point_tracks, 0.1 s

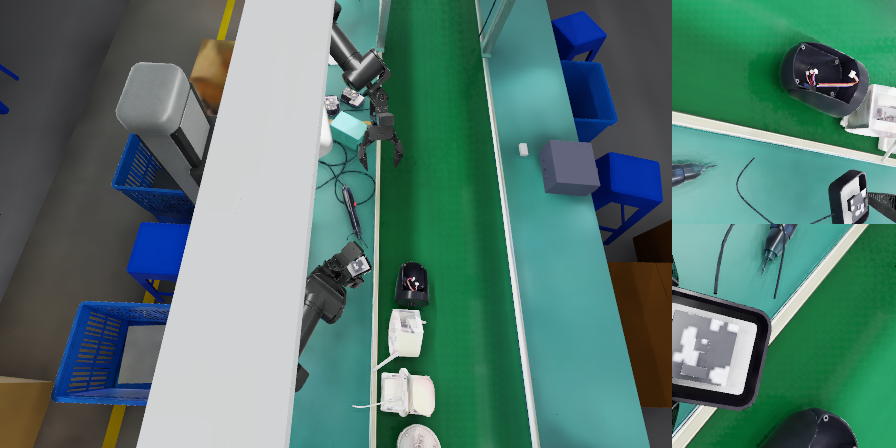R 59 153 1237, 41 2 91, 63 72 -30, 70. L 159 -184 1278, 9 93 37, -99 11 -5, 92. Camera 1368, 0 -39 -92
0: (339.0, 272.7, 1.128)
1: (344.8, 259.2, 1.250)
2: (361.8, 279.0, 1.224)
10: (379.7, 137.1, 1.234)
11: (365.4, 173.3, 1.275)
12: (396.9, 170.0, 1.281)

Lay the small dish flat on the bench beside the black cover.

0: (348.5, 265.0, 1.127)
1: (354.1, 255.7, 1.245)
2: (365.0, 264.7, 1.233)
10: (386.7, 144.4, 1.218)
11: (367.6, 178.5, 1.264)
12: (399.9, 179.8, 1.262)
